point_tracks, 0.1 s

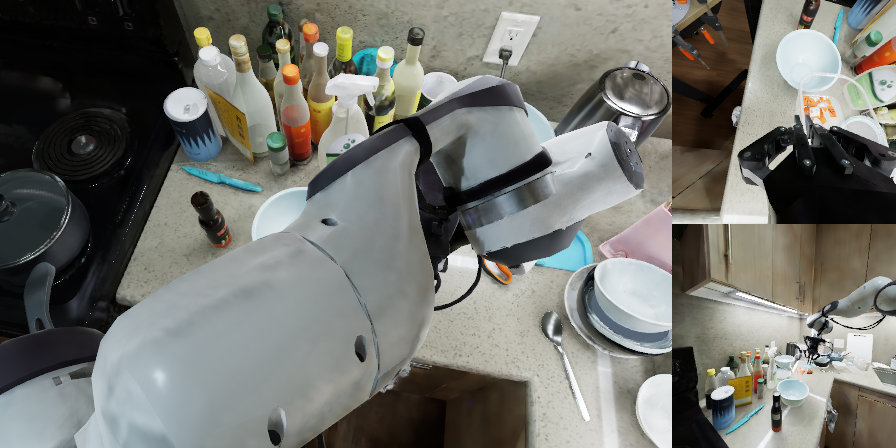R 109 26 690, -48 26 83, 5 -94 33, 7. Camera 805, 1 -45 -89
0: (458.2, 220.1, 0.590)
1: (404.2, 248.6, 0.685)
2: (404.1, 232.4, 0.694)

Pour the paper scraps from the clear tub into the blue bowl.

0: (424.6, 207.6, 0.569)
1: (389.4, 241.9, 0.673)
2: (388.0, 229.7, 0.680)
